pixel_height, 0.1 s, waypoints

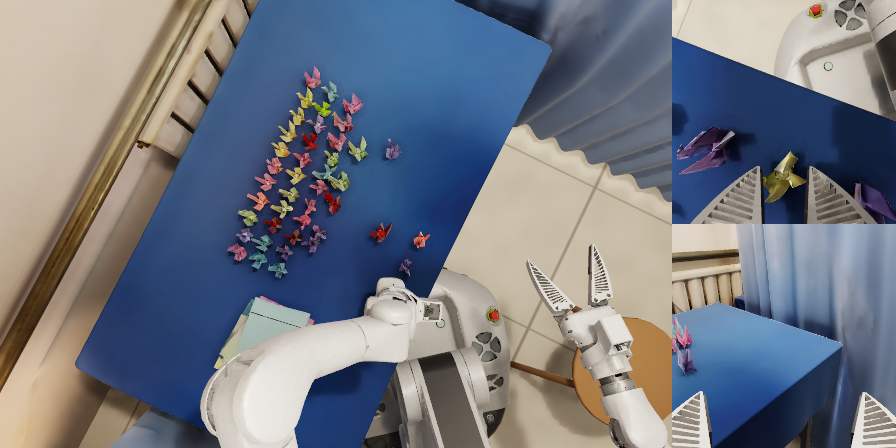R 447 1058 -15, -22 38 90, 97 0 24, 119. L 125 1220 -104, 11 99 4, -9 5 -100, 35. Camera 1269, -1 100 5, 100 1 0

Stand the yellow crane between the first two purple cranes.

L393295053500499501518
